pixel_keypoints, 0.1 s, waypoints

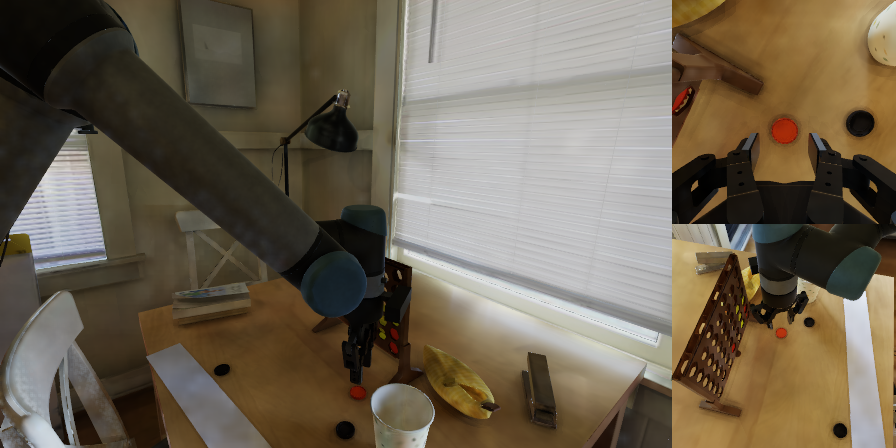R 47 267 618, 0 97 23, -40 21 -89, 44. Camera 466, 1 -97 -23

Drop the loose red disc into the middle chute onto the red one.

R526629501530700505518733497
